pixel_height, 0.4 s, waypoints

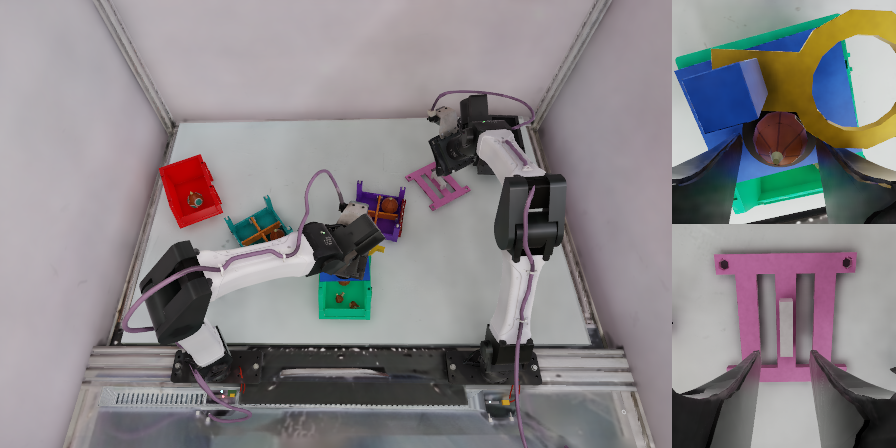R 268 880 676, -26 85 46, 87 -1 50, 36. L -4 860 388, 13 84 52, 97 1 -26, 53. Camera 968, -2 87 50, 100 3 0

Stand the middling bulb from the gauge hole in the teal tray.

R445168088500500500499 L346264106499500500501
